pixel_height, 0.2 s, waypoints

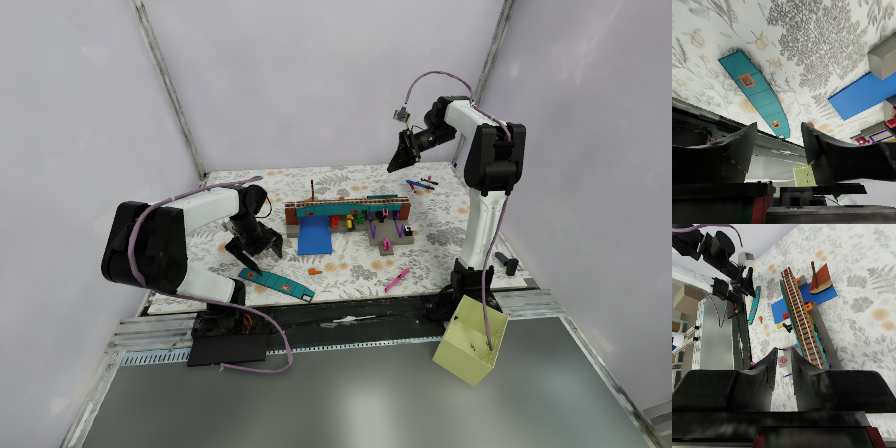R 165 463 745, -91 40 -5, 15 43 89, 20. L -197 642 523, 3 99 14, 62 -13 77, 72. Camera 707, 0 69 73, 100 0 0

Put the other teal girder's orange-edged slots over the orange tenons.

R390167244500500500501 L265270049485473501501
